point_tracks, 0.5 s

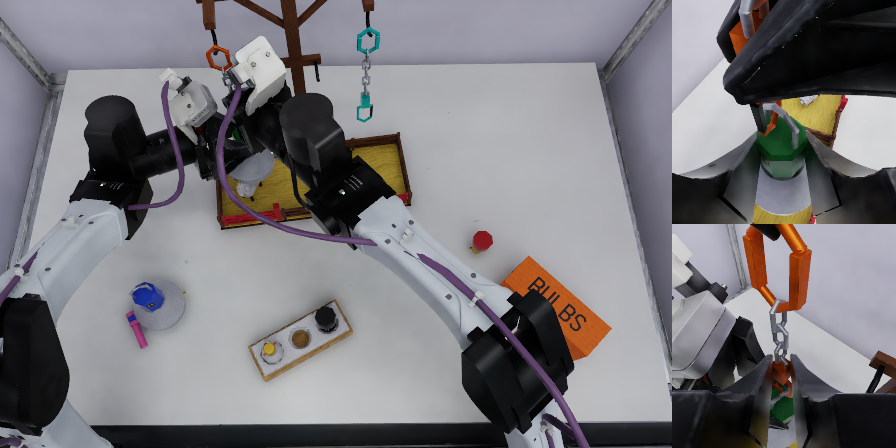R -140 -171 719, -69 -65 33, 72 -65 24, 16. L -136 -133 805, 87 -38 31, 48 82 -33, 36. Camera 899, -2 -37 -93
0: (291.8, 151.6, 0.679)
1: (223.3, 106.5, 0.714)
2: (243.7, 90.9, 0.723)
10: (170.8, 164.3, 0.768)
11: (254.6, 151.0, 0.796)
12: (239.2, 123.1, 0.815)

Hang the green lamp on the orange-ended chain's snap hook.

0: (291.0, 153.1, 0.684)
1: (227.9, 104.4, 0.721)
2: (239.2, 95.8, 0.726)
10: (169.4, 165.7, 0.772)
11: (247.0, 142.3, 0.809)
12: (241.3, 132.7, 0.816)
